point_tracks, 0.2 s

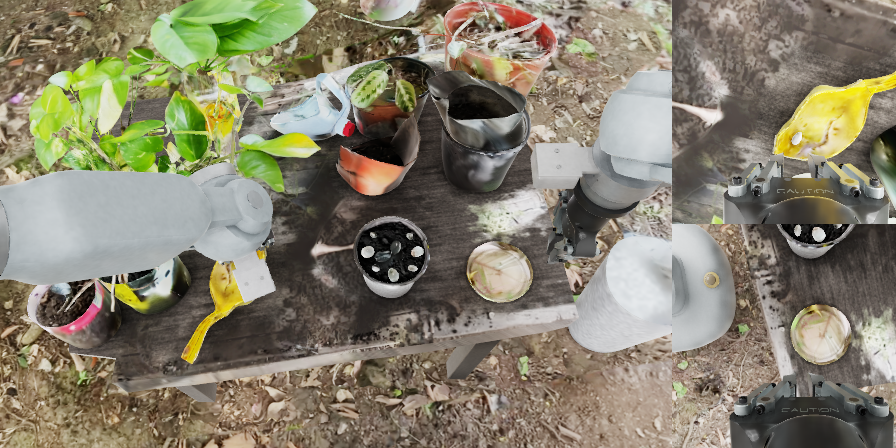R 303 45 750, 3 46 89, 11 -89 45, 14. L -147 44 889, -8 17 98, -92 38 -14, 28. Camera 882, -3 -46 -89
0: (584.4, 216.0, 0.643)
1: (552.4, 267.3, 0.742)
2: (550.6, 245.2, 0.757)
10: (241.8, 240.0, 0.771)
11: (234.7, 255.6, 0.886)
12: (261.5, 244.7, 0.892)

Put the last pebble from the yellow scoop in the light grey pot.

0: (584.4, 216.0, 0.643)
1: (552.5, 267.2, 0.742)
2: (550.6, 245.2, 0.757)
10: (240.7, 244.6, 0.778)
11: (233.7, 258.2, 0.893)
12: (261.0, 248.2, 0.900)
